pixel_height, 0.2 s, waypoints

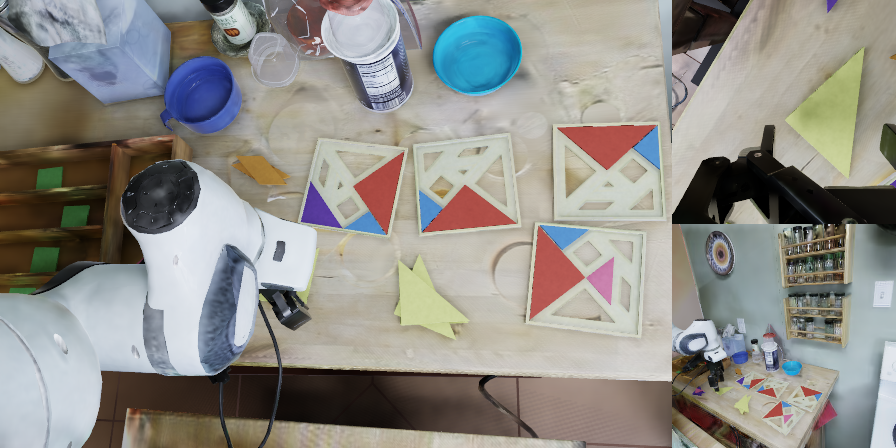R -258 817 186, 0 100 0, -53 0 85, 77. Camera 856, -22 93 30, 97 23 0

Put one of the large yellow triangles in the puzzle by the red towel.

R287286031500500500500
